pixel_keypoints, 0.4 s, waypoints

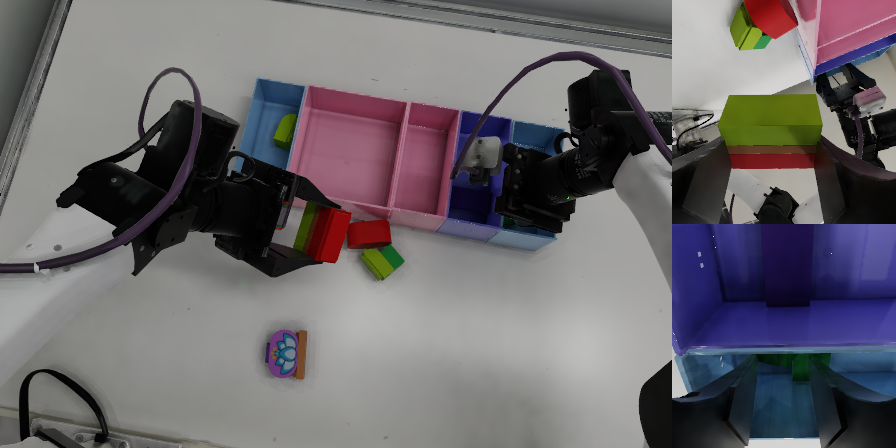R 266 -26 735, -35 18 92, 19 -95 26, 44. L -22 7 610, 64 11 76, 31 -94 -12, 63. Camera 746, 0 -25 -97

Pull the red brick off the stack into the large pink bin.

R760442465688510467691450470 L403490500487484504476534496
